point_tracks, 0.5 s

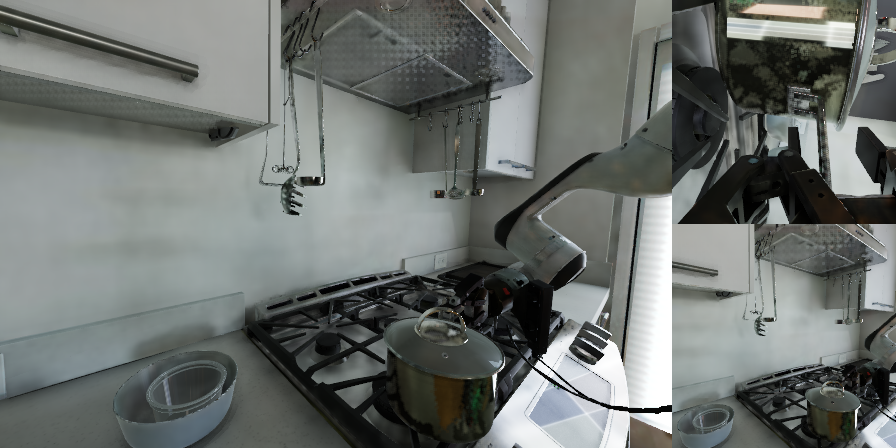R 220 188 525, -88 20 -43, -11 -97 -24, 45. Camera 373, 2 -100 -9
0: (486.2, 299.8, 0.577)
1: (447.7, 334.1, 0.533)
2: (447.5, 305.0, 0.517)

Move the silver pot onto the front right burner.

0: (483.2, 303.0, 0.577)
1: (444.6, 336.5, 0.531)
2: (444.7, 306.9, 0.517)
